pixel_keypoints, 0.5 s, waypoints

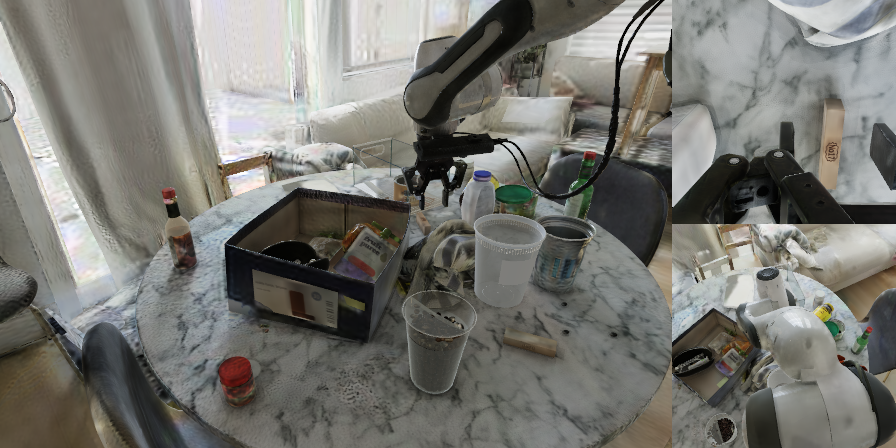R 220 -47 957, 10 87 49, -99 13 -4, 50. Camera 491, -3 -89 -46

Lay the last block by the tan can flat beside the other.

R590416566599485559574488558
